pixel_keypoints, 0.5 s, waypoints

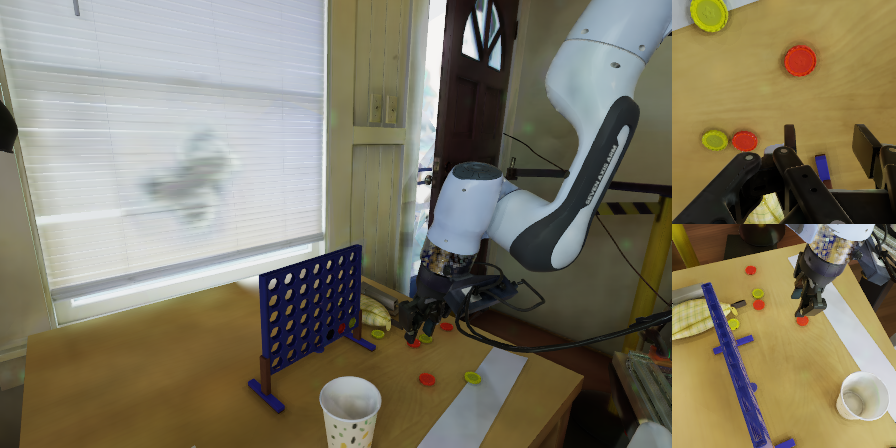R 165 217 685, -15 87 46, -85 13 -51, 46. Camera 479, 1 -97 -25

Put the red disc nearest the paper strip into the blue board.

R595641563603712521577729520
